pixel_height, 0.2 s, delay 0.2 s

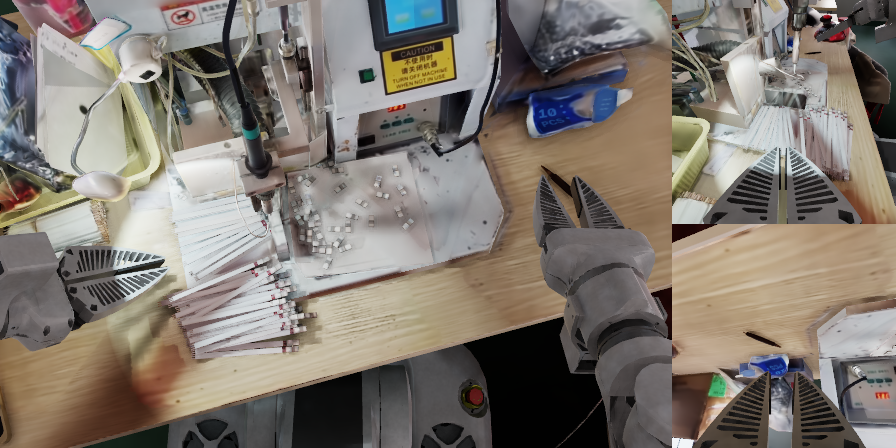R 259 738 305, 1 55 84, -100 0 2, 30. L -206 755 214, 67 64 37, 48 0 -88, 6. Camera 798, 0 94 33, 100 0 0

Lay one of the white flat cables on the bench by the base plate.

R561189060500500500502 L157265038501500500501
